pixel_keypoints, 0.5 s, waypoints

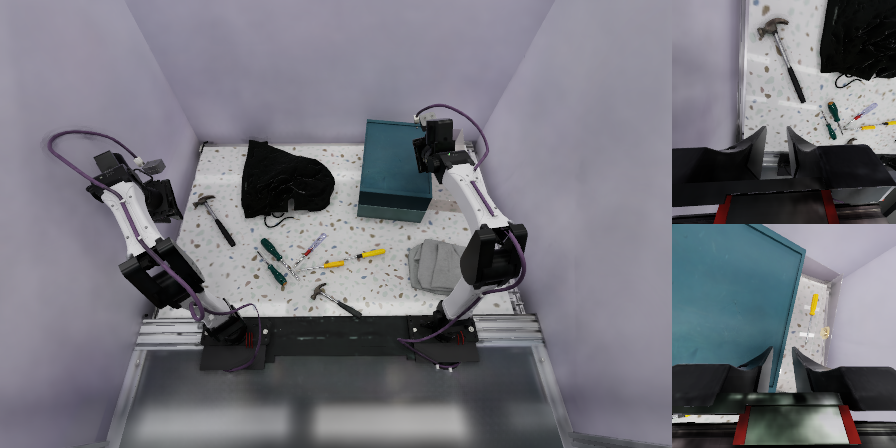R 290 -197 962, 12 -36 92, 95 -24 -21, 31. L -468 -21 887, 2 8 100, 97 -23 0, 30. Camera 964, 0 -49 -87

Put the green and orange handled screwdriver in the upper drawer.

R567447448552445458571434460 L313481500
